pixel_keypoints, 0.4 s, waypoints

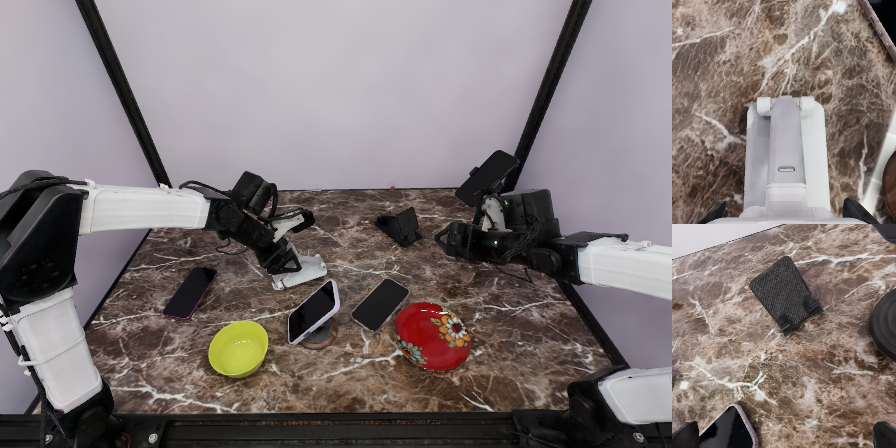R 266 39 705, -34 -2 94, 92 18 34, 95. L -104 81 750, 52 47 71, 44 56 -70, 65. Camera 635, -2 -76 -65

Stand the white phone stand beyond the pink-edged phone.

R666534500 L419511486460554509453535470
